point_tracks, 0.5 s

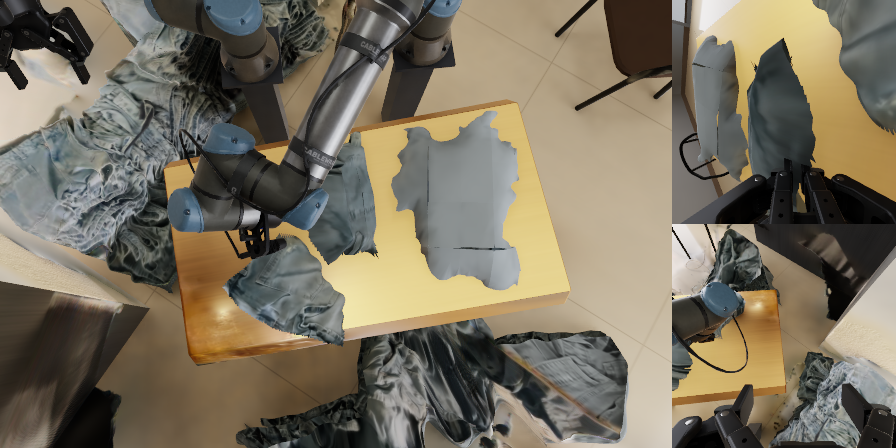R -420 -209 671, 3 62 78, -99 9 -4, 88. L -47 -28 978, 67 0 74, -72 24 65, 10. Camera 1666, 0 -17 -98
0: (7.2, 3.7, 0.577)
1: (92.2, 81.4, 0.673)
2: (19.1, 87.4, 0.669)
10: (271.8, 209.7, 0.889)
11: (309.8, 212.8, 0.988)
12: (319.3, 209.2, 0.968)

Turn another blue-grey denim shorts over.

0: (7.4, 3.7, 0.577)
1: (92.3, 81.3, 0.673)
2: (19.2, 87.3, 0.669)
10: (268.9, 210.4, 0.894)
11: (309.7, 212.6, 0.988)
12: (315.8, 210.2, 0.974)
